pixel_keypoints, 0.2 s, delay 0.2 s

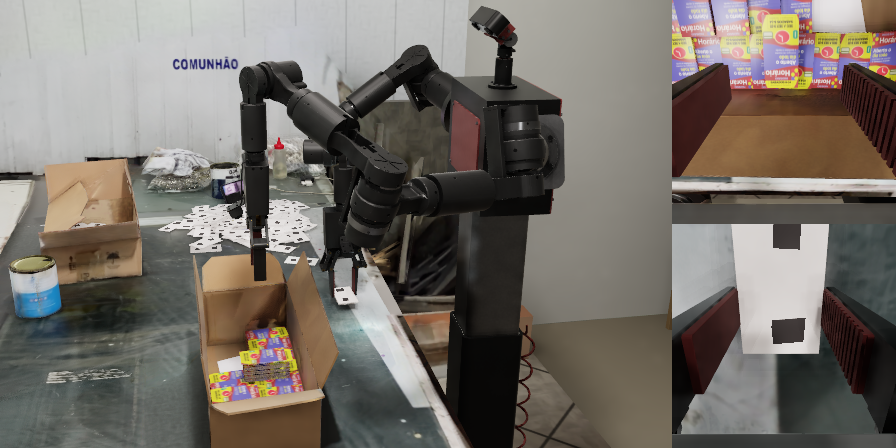R 18 167 1965, 0 94 34, -98 8 -21, 49. L -149 86 1499, 0 94 34, -18 -34 92, 66. Camera 862, 0 -94 -34

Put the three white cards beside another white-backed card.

R506531498516596497494598499 L421479500421553502425581498
